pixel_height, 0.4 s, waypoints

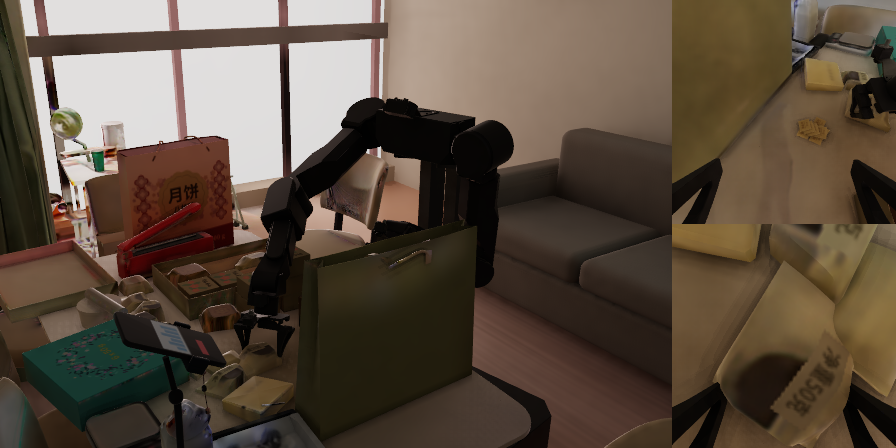R -174 827 1389, -9 95 -29, -95 0 31, 85. L 88 680 1468, -40 42 -81, -90 0 44, 99. Base. Camera 848, 0 34 94, 100 0 0

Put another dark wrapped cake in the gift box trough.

R263352021500500500495 L373281167500500500499 B500500500
